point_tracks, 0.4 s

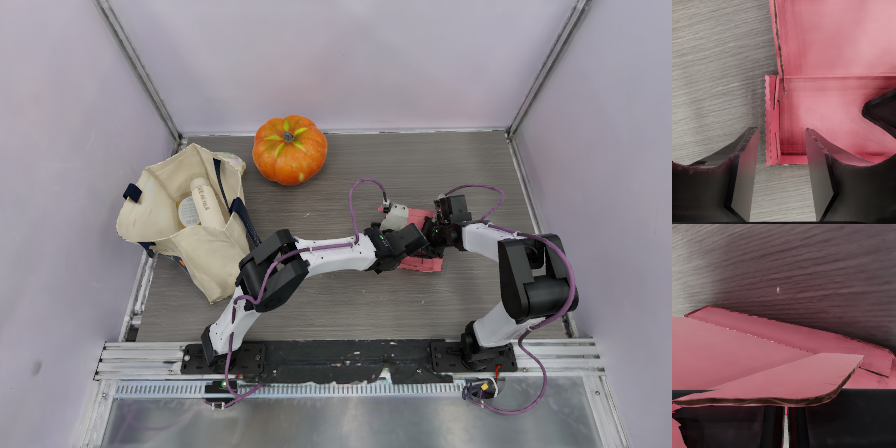R 215 77 1042, -39 11 91, 85 43 31, 0. L 129 70 1018, 10 -22 97, 98 18 -6, 40. Camera 962, -2 -50 -87
0: (439.4, 249.1, 0.933)
1: (409.1, 249.7, 1.039)
2: (414.6, 252.6, 1.045)
10: (383.8, 263.3, 0.902)
11: (393.3, 251.5, 1.017)
12: (371.7, 247.4, 1.020)

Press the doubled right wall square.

0: (440.3, 251.4, 0.935)
1: (411.2, 253.5, 1.043)
2: (416.9, 256.4, 1.049)
10: (382.7, 262.3, 0.908)
11: (393.6, 249.6, 1.021)
12: (372.1, 246.2, 1.026)
